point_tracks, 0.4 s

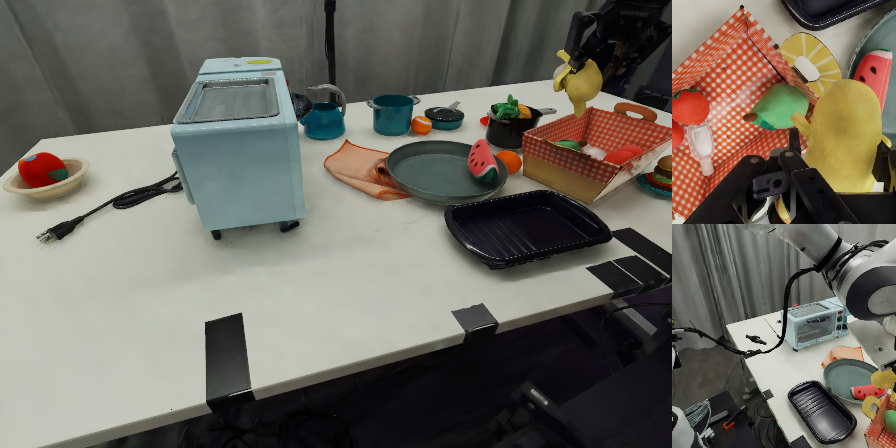R 425 -243 556, -8 69 72, -99 -14 3, 49. Camera 377, -3 -79 -61
0: (639.8, -4.1, 0.471)
1: (608.2, 83.0, 0.555)
2: (566.7, 77.7, 0.558)

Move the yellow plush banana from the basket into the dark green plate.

0: (596.8, 0.9, 0.474)
1: (562.2, 84.9, 0.559)
2: (544.7, 83.0, 0.562)
